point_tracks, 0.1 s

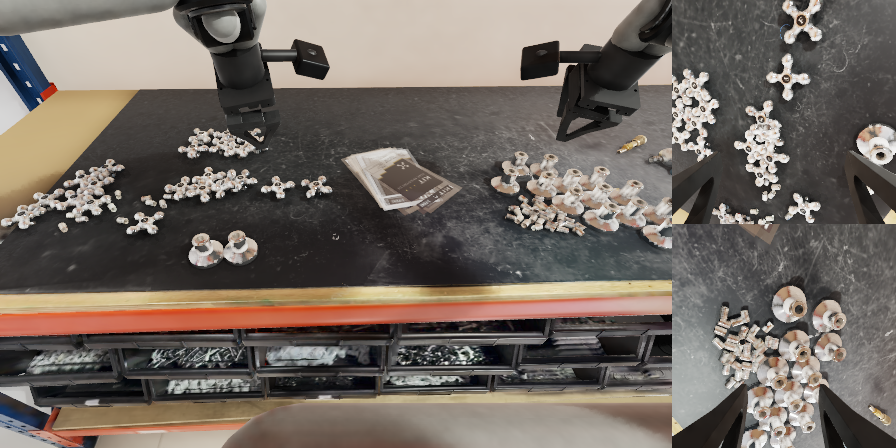R 348 -153 503, 0 41 91, 28 -88 39, 45. L -119 -153 498, -1 41 91, 27 88 -39, 78. Base. Camera 439, 0 -70 -71
0: (629.6, 53.6, 0.393)
1: (565.5, 139.9, 0.490)
2: (565.7, 107.3, 0.515)
10: (235.3, 51.5, 0.388)
11: (262.8, 147.9, 0.478)
12: (251.4, 98.3, 0.517)
base: (0.000, 0.000, 0.000)

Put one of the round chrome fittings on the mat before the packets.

0: (629.4, 53.7, 0.393)
1: (565.4, 140.0, 0.490)
2: (565.6, 107.3, 0.516)
10: (235.3, 51.3, 0.388)
11: (262.9, 147.8, 0.478)
12: (251.5, 98.2, 0.517)
base: (0.010, 0.000, 0.000)
